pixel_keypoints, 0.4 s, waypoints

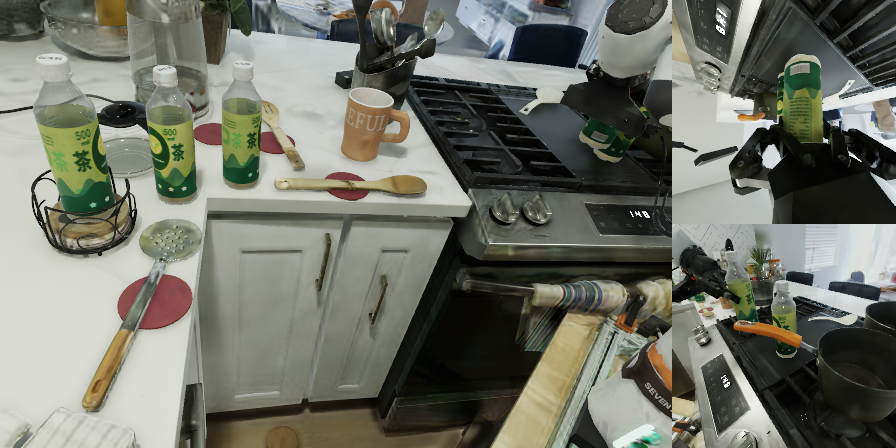R 586 -257 872, 53 10 84, -67 -56 48, 63. Camera 461, 15 -76 -63

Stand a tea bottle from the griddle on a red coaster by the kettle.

R794271486802315498780302477
